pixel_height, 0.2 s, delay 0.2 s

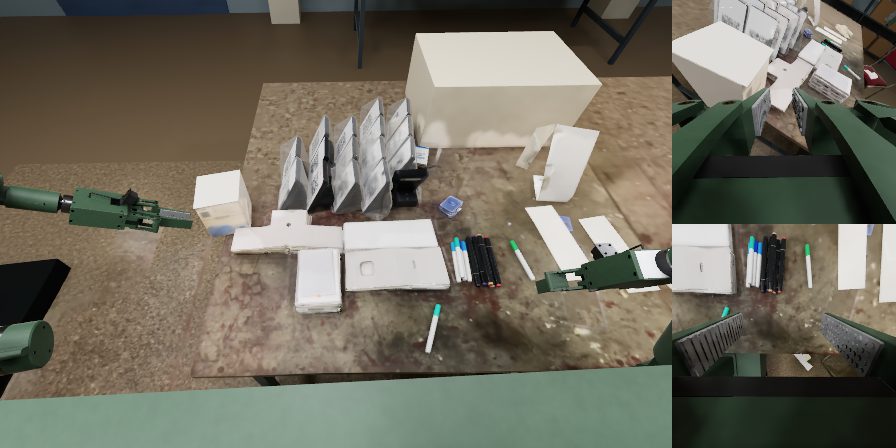R 434 575 266, 1 96 29, 100 -2 3, 85. L -377 625 471, 78 58 25, 47 -28 -84, 27. Base. Head -2 54. Camera 790, -1 81 59, 100 1 0

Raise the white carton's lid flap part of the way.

L190220146500500499498 B500500500 E500500
